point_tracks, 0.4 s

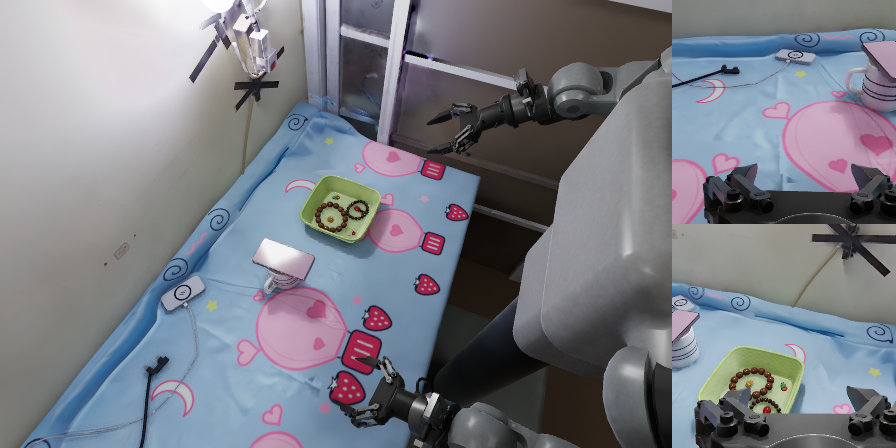R 221 -205 962, -82 20 54, 12 -86 50, 89. L 21 310 809, -71 -6 70, 51 -73 46, 89. Camera 979, 1 -52 -85
0: (480.3, 120.3, 0.897)
1: (429.0, 155.3, 0.935)
2: (429.3, 120.7, 0.990)
10: (396.1, 401.5, 0.725)
11: (360.0, 355.4, 0.834)
12: (332.7, 405.3, 0.784)

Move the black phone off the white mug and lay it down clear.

0: (462.2, 109.1, 0.907)
1: (412.1, 144.2, 0.945)
2: (412.7, 109.3, 0.997)
